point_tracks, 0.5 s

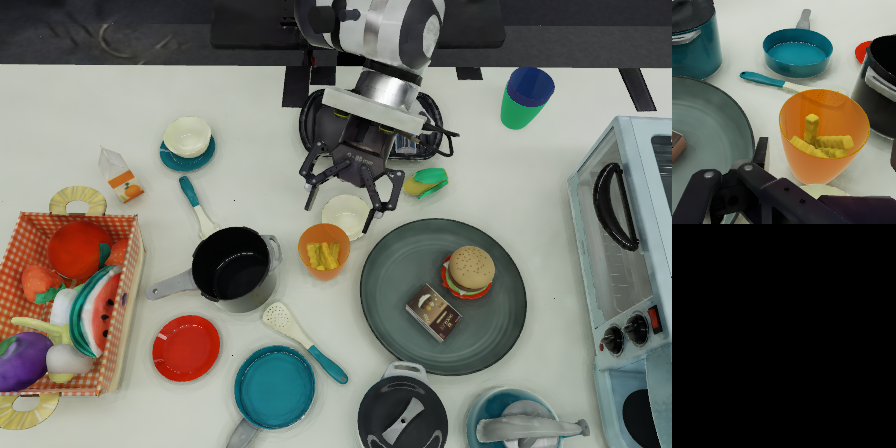R -1 -2 738, -36 93 8, -92 -37 15, 88. Camera 749, 0 -45 -89
0: (364.6, 146.0, 0.728)
1: (369.0, 235.9, 0.730)
2: (302.2, 209.3, 0.746)

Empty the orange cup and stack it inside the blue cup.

0: (355.8, 171.7, 0.735)
1: (360.4, 260.7, 0.736)
2: (294.7, 233.9, 0.755)
